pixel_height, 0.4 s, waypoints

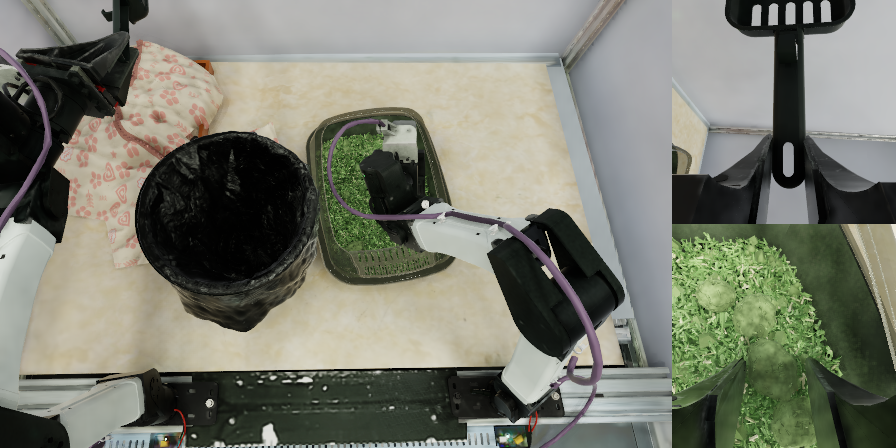R 146 754 396, 23 49 84, 96 -23 -13, 44. L -276 418 403, 24 2 97, -5 -100 3, 21. Camera 789, 1 94 35, 100 -1 0

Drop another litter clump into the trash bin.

R401175024503499502499 L120046371500499500479
